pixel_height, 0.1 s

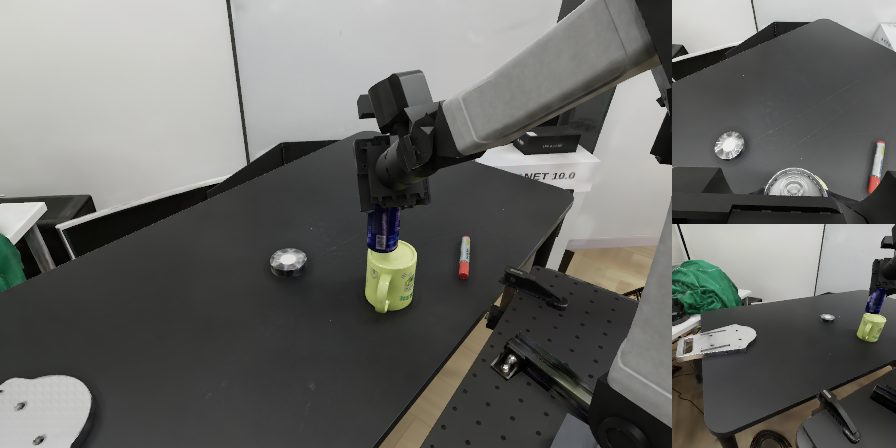R 75 352 577, -14 60 79, 98 -1 18, 49. Camera 540, 0 55 83, 100 0 0

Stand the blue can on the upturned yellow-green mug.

R395201200503497501459
